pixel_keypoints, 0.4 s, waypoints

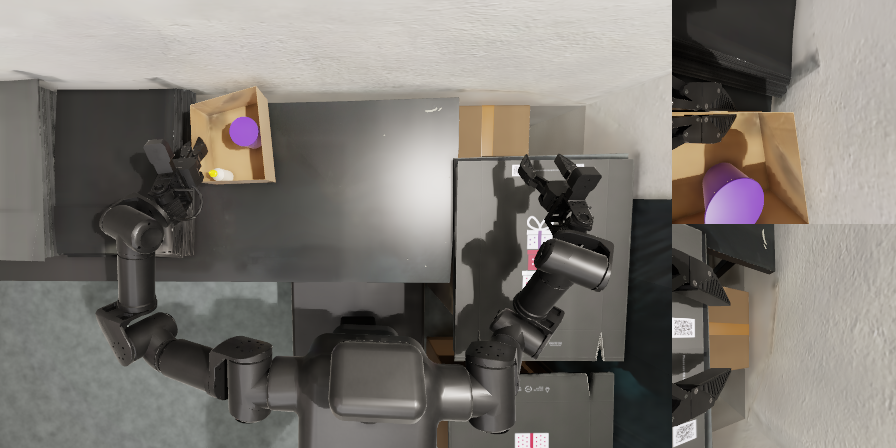R 553 -179 992, 2 -76 65, 100 0 -4, 81. L -381 -222 1014, -3 -67 75, 100 -9 -4, 3. Camera 1149, -3 8 -100

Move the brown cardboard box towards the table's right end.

R719447500685402500720401500 L351415496365379495360379495
